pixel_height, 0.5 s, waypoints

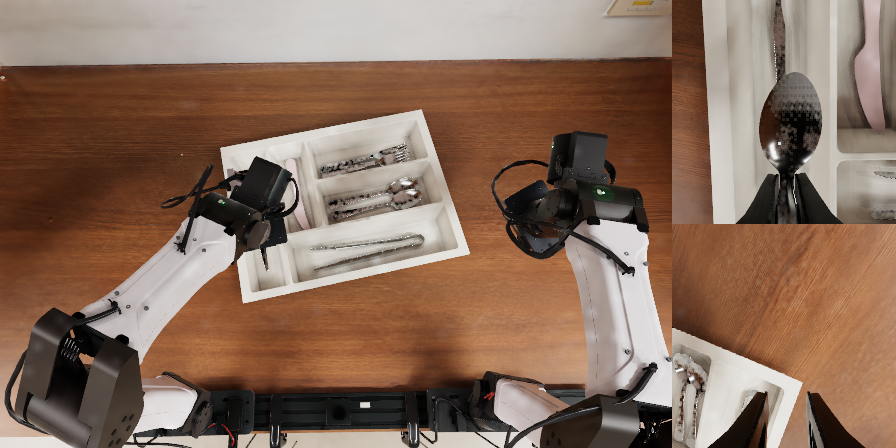R 297 702 264, 4 96 29, 49 23 -84, 20. L -142 773 281, -7 94 33, 98 0 20, 10. Camera 882, 0 94 35, 100 0 0

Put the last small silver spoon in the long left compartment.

R520224181500500500501 L264236054499499500490
